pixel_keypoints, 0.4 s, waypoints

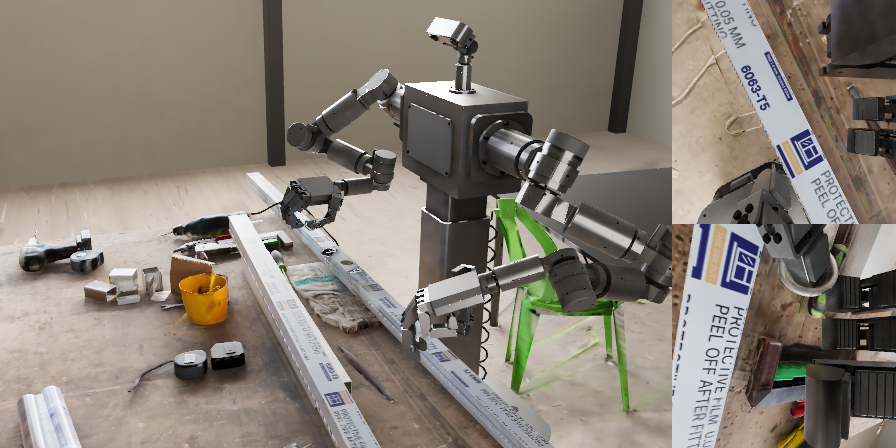R -99 8 2206, -27 93 25, 96 24 12, 8, tips -62 -81 123, -60 -94 118, -35 -109 116, -6 -90 63. L 223 235 1576, 25 85 47, -88 41 -26, 71, tips -58 72 136, -71 150 129, -51 180 130, -11 105 32. Camera 861, 0 -94 -34

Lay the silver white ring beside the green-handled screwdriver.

R472450504453504505466510505t500500500i500500500m500500500r500500500 L597601500588687500627655501t500501500i500500500m500499500r500500501
